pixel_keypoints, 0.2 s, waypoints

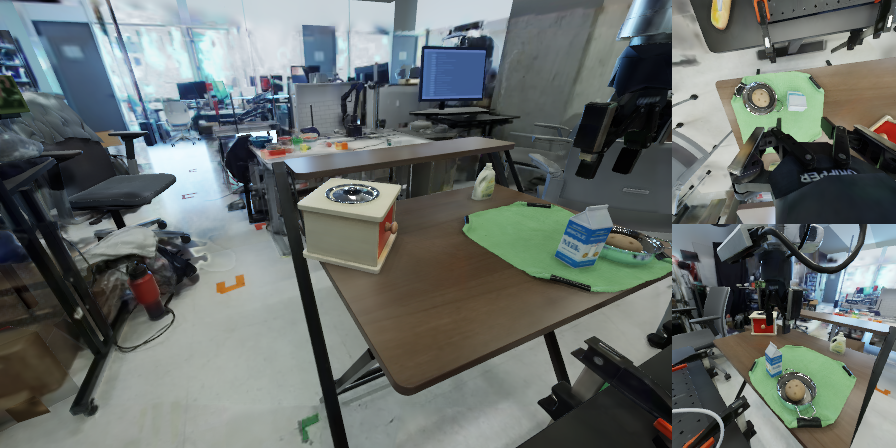R 405 -78 408, 2 88 47, -96 14 -22, 72. Camera 288, -3 -89 -46

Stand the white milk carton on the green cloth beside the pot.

R812291484796422481746431481
